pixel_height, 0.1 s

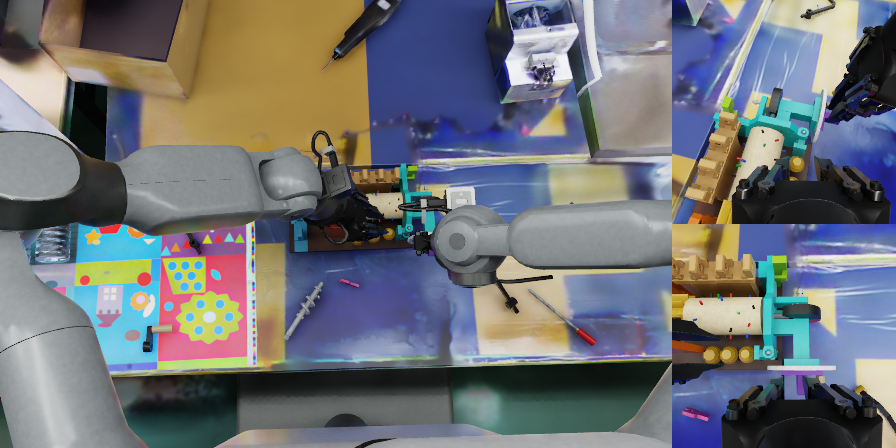R 170 1039 249, -5 97 23, 100 4 6, 23. L 84 1017 277, 56 83 5, 23 -10 -97, 29. Camera 1135, 0 96 26, 100 0 0

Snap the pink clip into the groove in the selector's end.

R431251105502494500501 L368238118495490503501
